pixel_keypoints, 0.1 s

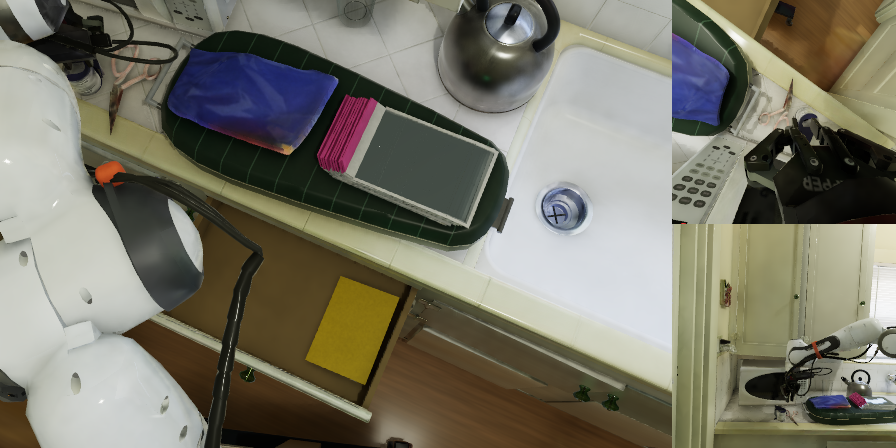R -410 -261 986, -3 27 96, -99 13 -6, 30. Camera 997, 0 -28 -96

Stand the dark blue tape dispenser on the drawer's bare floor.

R200180516251244514219252514
